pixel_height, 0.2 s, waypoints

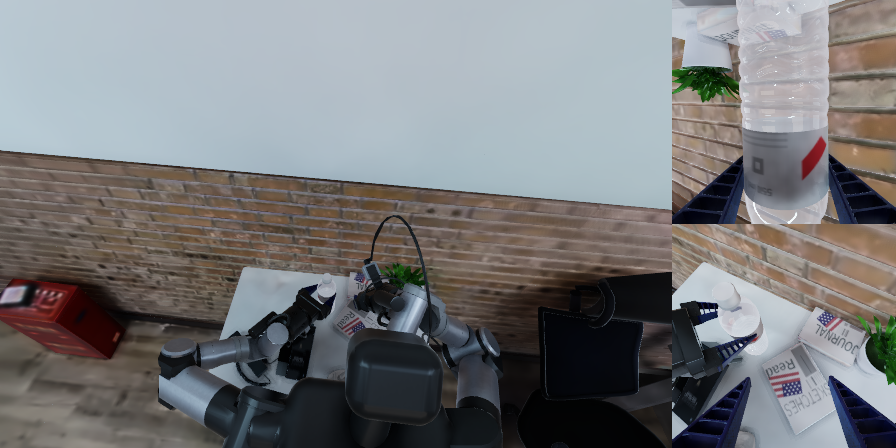R 119 923 514, -29 72 63, 91 -1 42, 69. L -5 1053 588, 57 32 76, -80 0 60, 65. Camera 1265, 2 76 65, 100 -3 0

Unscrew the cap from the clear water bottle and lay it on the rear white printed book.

R353288344497493499496 L338296215501506499460
